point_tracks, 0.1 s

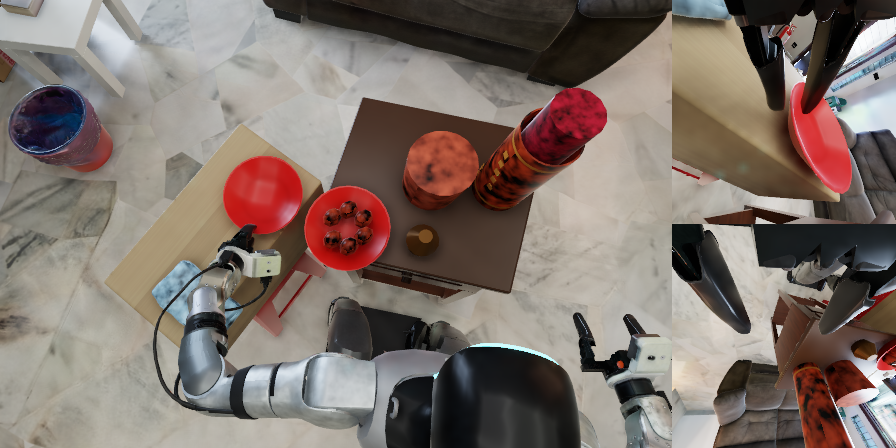R 443 160 707, 0 -75 66, -100 0 0, 78. L -179 22 879, 14 -49 86, 13 -85 -50, 21. Camera 1609, -1 -26 -96
0: (635.9, 394.1, 0.628)
1: (632.2, 320.8, 0.707)
2: (573.4, 320.5, 0.707)
10: (228.4, 268.3, 0.775)
11: (249.5, 226.3, 0.868)
12: (249.0, 242.9, 0.889)

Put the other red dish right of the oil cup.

0: (636.1, 394.0, 0.628)
1: (632.3, 320.6, 0.707)
2: (573.3, 320.4, 0.707)
10: (230.0, 268.1, 0.781)
11: (251.2, 226.5, 0.874)
12: (250.5, 243.5, 0.895)
